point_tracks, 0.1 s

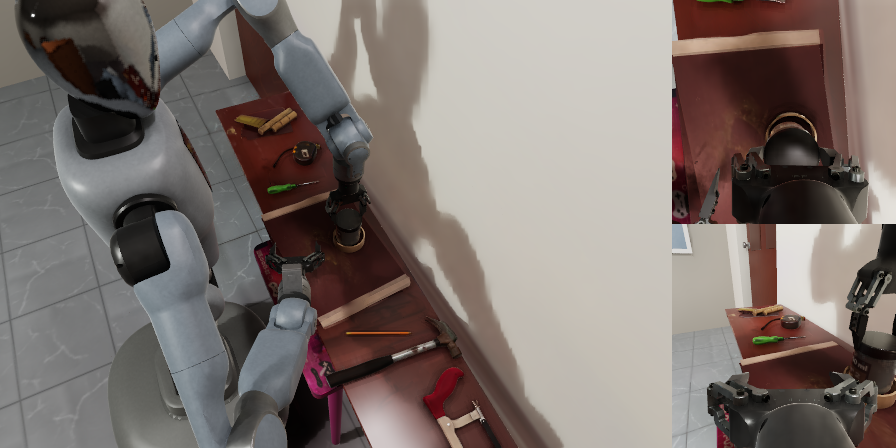R -106 48 1359, -5 -54 84, 100 -4 3, 103. L 32 -13 1384, 1 60 80, 95 -25 18, 71. Camera 1201, 0 -60 -80
0: (294.9, 270.4, 1.258)
1: (272.2, 243.3, 1.357)
2: (319.0, 241.3, 1.361)
10: (348.3, 189.7, 1.288)
11: (363.9, 214.9, 1.392)
12: (331.6, 223.5, 1.376)

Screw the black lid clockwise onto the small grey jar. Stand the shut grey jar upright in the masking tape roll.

0: (294.9, 270.4, 1.258)
1: (272.1, 243.3, 1.357)
2: (319.1, 241.3, 1.361)
10: (348.6, 191.2, 1.293)
11: (357.1, 218.1, 1.393)
12: (339.4, 222.8, 1.384)
